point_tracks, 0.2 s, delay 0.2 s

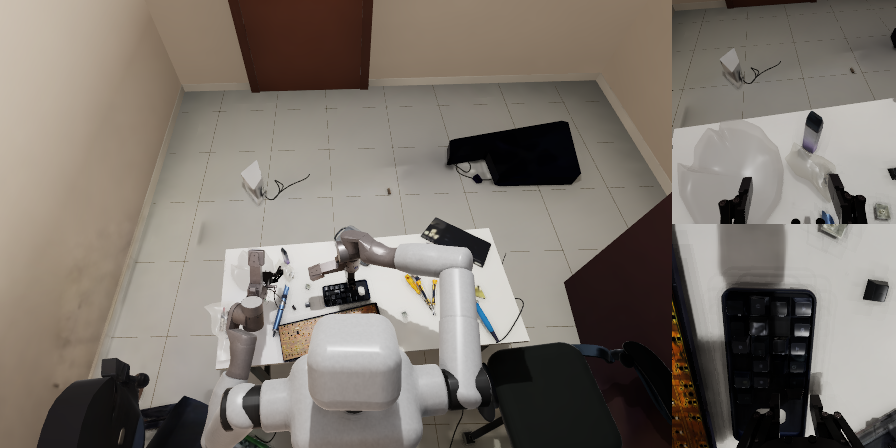R 50 216 1361, 3 55 84, -18 -82 54, 28. L -235 156 1293, 4 -38 92, 100 3 -3, 70. Camera 1296, -2 -54 -84
0: (349.8, 268.4, 1.261)
1: (351.0, 289.0, 1.348)
2: (348.4, 277.0, 1.374)
10: (260.3, 287.6, 1.182)
11: (281.2, 269.4, 1.291)
12: (255.5, 268.5, 1.294)

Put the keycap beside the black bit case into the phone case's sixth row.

0: (348.9, 269.8, 1.268)
1: (350.0, 290.2, 1.355)
2: (347.5, 278.3, 1.381)
